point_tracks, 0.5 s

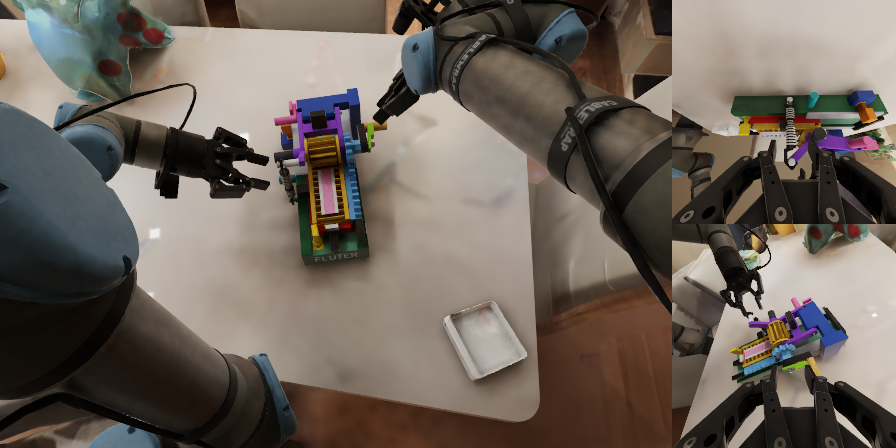R 84 -206 754, -56 49 67, 21 -70 68, 44. L -135 -95 771, 86 16 49, -10 -88 47, 51. Camera 758, -8 -46 -88
0: (429.4, 60.9, 0.673)
1: (379.8, 119.8, 0.732)
2: (384.6, 101.6, 0.776)
10: (197.3, 156.9, 0.712)
11: (262.9, 157.3, 0.788)
12: (263.6, 188.8, 0.754)

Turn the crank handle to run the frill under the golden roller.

0: (438.0, 68.3, 0.706)
1: (387.2, 122.2, 0.760)
2: (387.0, 101.8, 0.801)
10: (197.3, 157.0, 0.712)
11: (262.9, 157.3, 0.788)
12: (263.6, 189.0, 0.754)
